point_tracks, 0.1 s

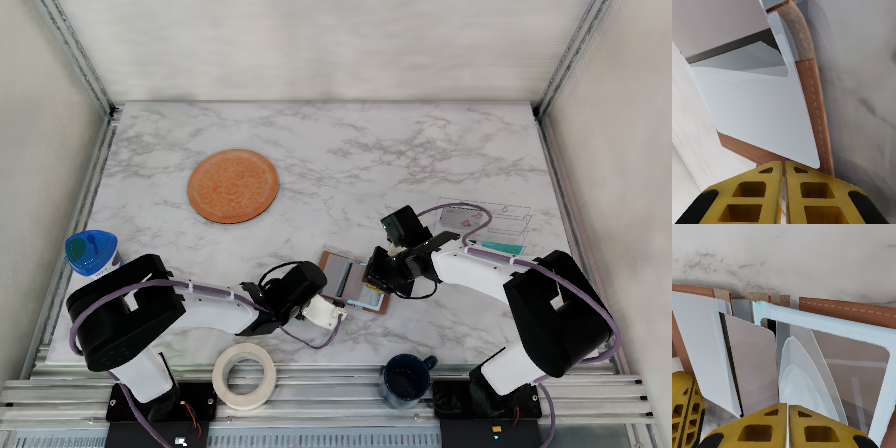R 70 123 992, -49 34 80, 81 51 28, 0. L -46 124 1007, 32 -16 94, -46 84 29, 0. Camera 944, 1 -51 -86
0: (403.4, 267.4, 0.896)
1: (365.3, 280.2, 0.990)
2: (372.8, 284.7, 0.995)
10: (291.7, 299.3, 0.895)
11: (312.3, 285.9, 1.010)
12: (316.5, 278.4, 1.004)

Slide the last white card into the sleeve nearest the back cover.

0: (404.4, 266.5, 0.895)
1: (361.7, 276.8, 0.983)
2: (368.9, 281.1, 0.991)
10: (289.1, 305.0, 0.899)
11: (308.6, 294.5, 1.016)
12: (313.1, 287.1, 1.011)
